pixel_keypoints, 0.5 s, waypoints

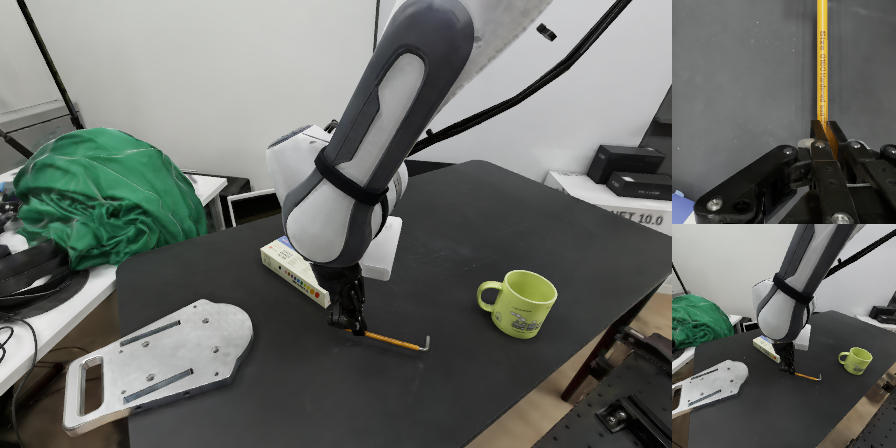R 40 180 575, 30 85 43, -28 51 -81, 7. Camera 510, 2 -83 -55

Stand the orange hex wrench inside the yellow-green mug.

R643430335612534365616544368
